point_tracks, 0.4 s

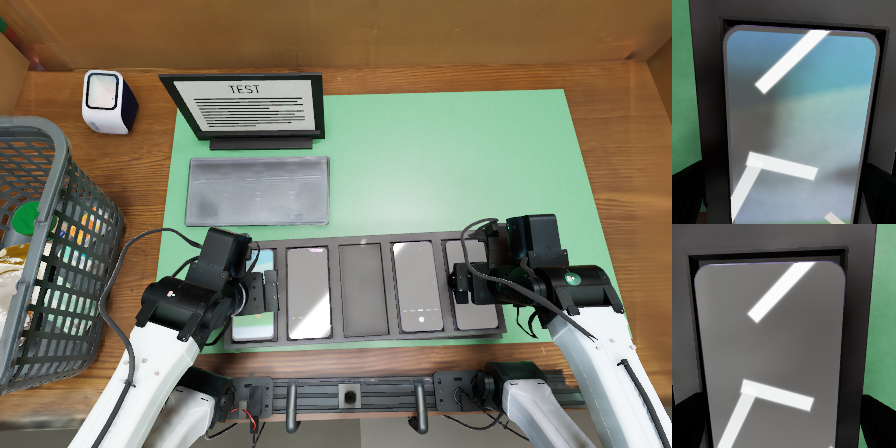R 258 103 698, -10 10 99, 99 -1 10, 89. L -159 121 689, 6 10 99, 99 -9 -6, 90. Camera 791, 0 -33 -94
0: (513.5, 283.7, 0.580)
1: (448.0, 281.1, 0.693)
2: (504.9, 279.4, 0.704)
10: (224.8, 297.4, 0.570)
11: (278.2, 288.8, 0.686)
12: (218.6, 293.4, 0.692)

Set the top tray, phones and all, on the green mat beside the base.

0: (514.7, 282.4, 0.576)
1: (451.4, 279.3, 0.690)
2: (503.5, 277.3, 0.700)
10: (225.5, 295.8, 0.568)
11: (276.1, 286.3, 0.685)
12: (221.9, 290.4, 0.690)
